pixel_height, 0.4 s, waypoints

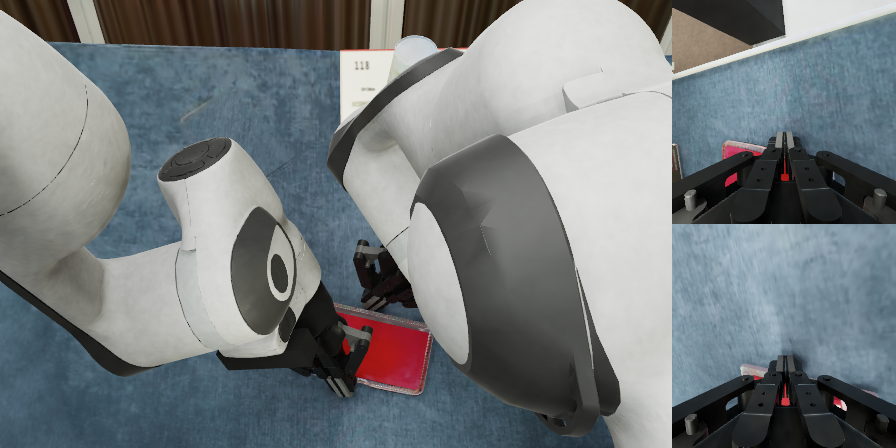R 46 889 486, -43 90 8, 87 43 -23, 1. L 6 887 382, 39 89 -23, -89 42 15, 1. Camera 911, 0 84 55, 100 0 0

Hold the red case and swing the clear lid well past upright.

R375299022499499501499 L347348062501500498499
